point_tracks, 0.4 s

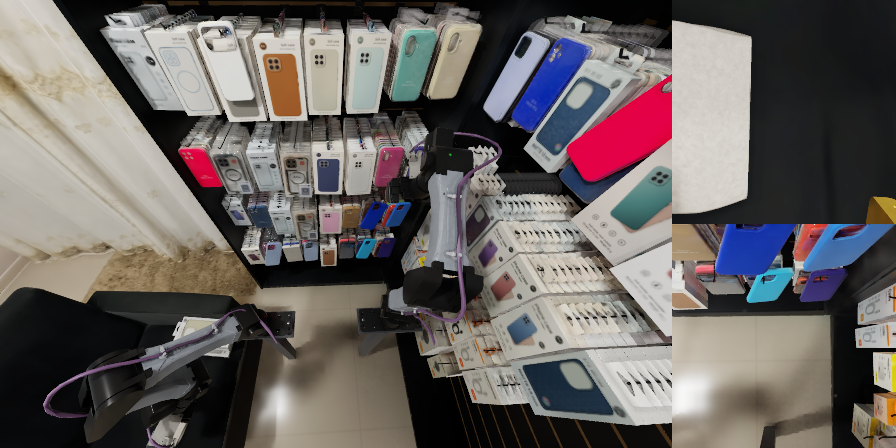R 220 -83 672, -3 15 99, 100 -3 3, 93. L -534 609 706, -61 71 35, -79 -47 -40, 57. Camera 1092, 2 -60 -80
0: (425.5, 183.5, 0.553)
1: (390.0, 196.9, 0.670)
2: (426.9, 196.1, 0.673)
10: (182.0, 398.7, 0.664)
11: (154.8, 413.7, 0.690)
12: (181.2, 416.7, 0.721)

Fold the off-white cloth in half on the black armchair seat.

10: (174.8, 393.8, 0.650)
11: (155.8, 410.1, 0.690)
12: (183.0, 414.2, 0.709)
